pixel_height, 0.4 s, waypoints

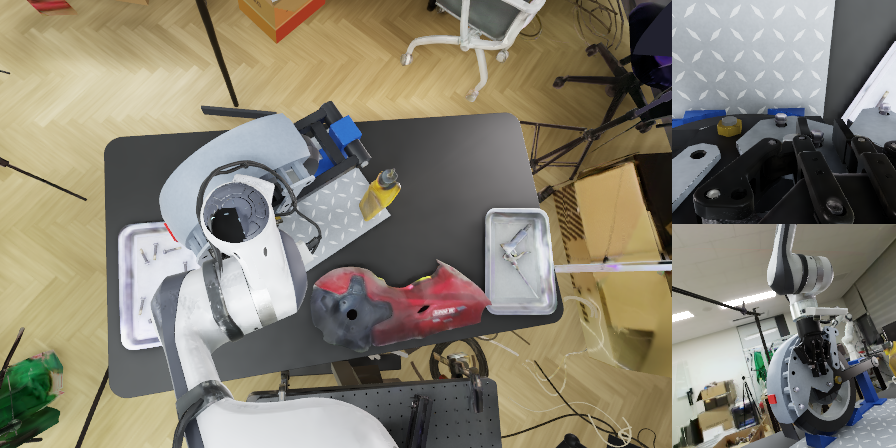R -103 683 77, -10 99 2, -83 -7 -55, 26. Camera 904, 13 98 17, 99 -13 0

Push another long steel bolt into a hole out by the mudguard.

R248270225501500500499
